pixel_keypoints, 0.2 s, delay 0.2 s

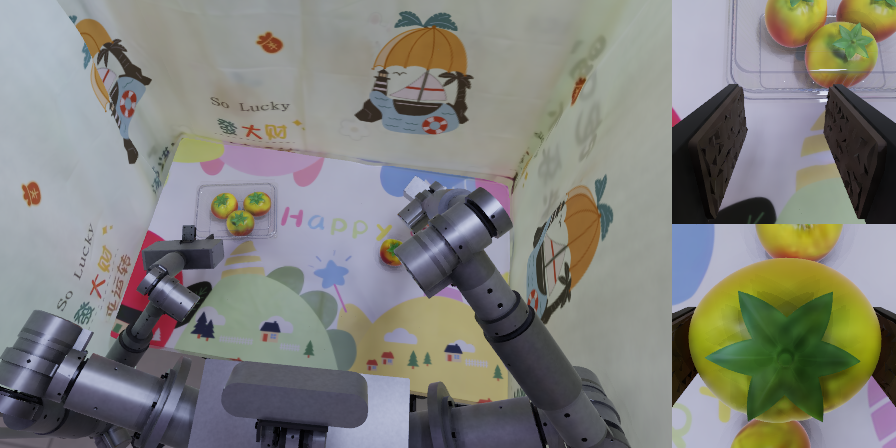R 243 -30 1177, 14 9 99, 77 62 -17, 71. L -322 40 1122, 4 -21 98, 100 -3 -4, 36. Camera 1180, 1 -41 -91

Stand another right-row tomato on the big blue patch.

R605490512592478509615510512 L350545500378524500357525500
